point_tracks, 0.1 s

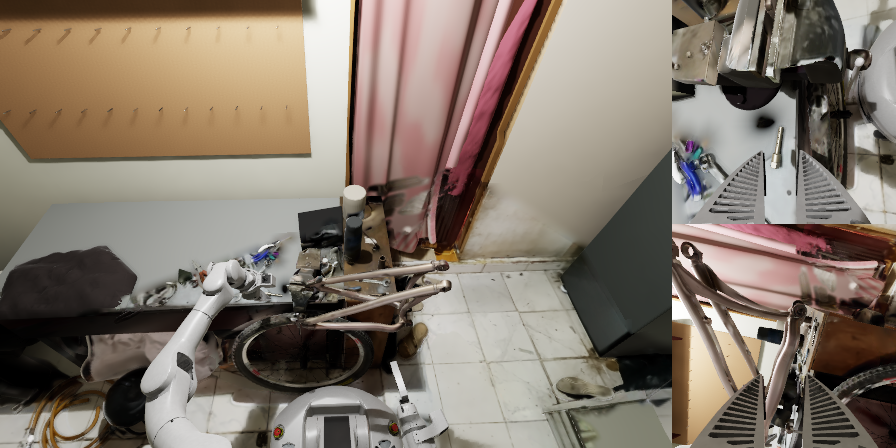R 192 470 1124, -21 -70 68, 21 65 73, 47. L -267 267 1364, 21 36 91, 5 92 -38, 39. Camera 2009, 0 -67 -74
0: (408.3, 408.9, 1.042)
1: (394.5, 365.8, 1.100)
2: (396.3, 372.9, 1.149)
10: (254.9, 286.0, 1.255)
11: (267.7, 299.7, 1.353)
12: (268.0, 284.7, 1.375)

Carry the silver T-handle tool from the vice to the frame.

0: (406.9, 409.0, 1.046)
1: (393.7, 366.2, 1.104)
2: (394.6, 372.7, 1.150)
10: (257.7, 285.8, 1.272)
11: (269.9, 298.9, 1.371)
12: (270.5, 285.4, 1.391)
